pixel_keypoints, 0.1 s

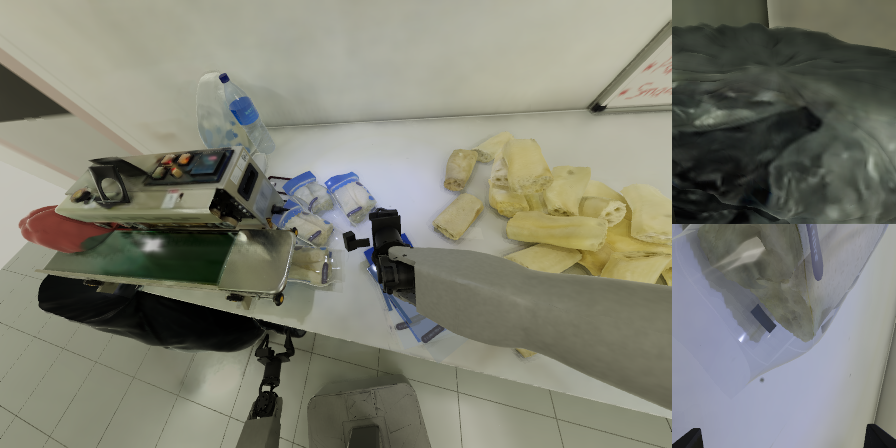R 126 -10 525, 6 -47 88, -18 -88 -45, 61. L -238 455 770, -8 -62 78, 98 -20 -6, 89. Base. Camera 554, -19 -47 -86

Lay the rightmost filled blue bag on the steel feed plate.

R549525579544510564542471558 L437719500 B500500500
